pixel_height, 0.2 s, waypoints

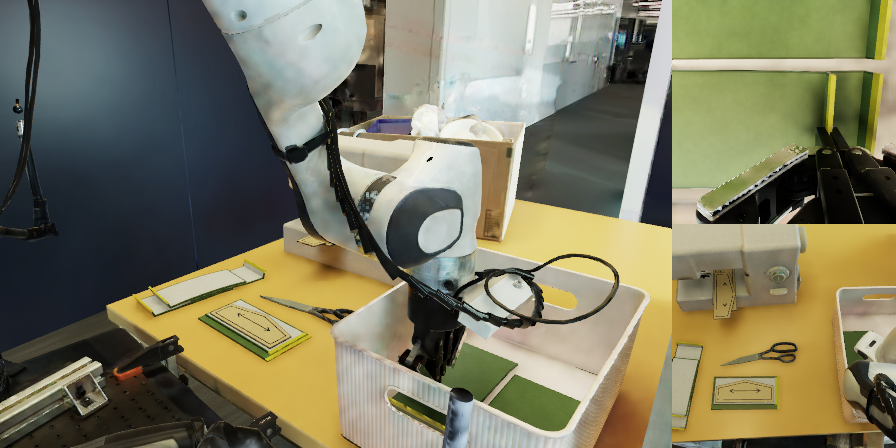R 131 448 577, 1 100 -1, -66 0 -75, 3. Camera 493, 0 33 94, 100 0 0

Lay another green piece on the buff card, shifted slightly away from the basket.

R438354095500500501497
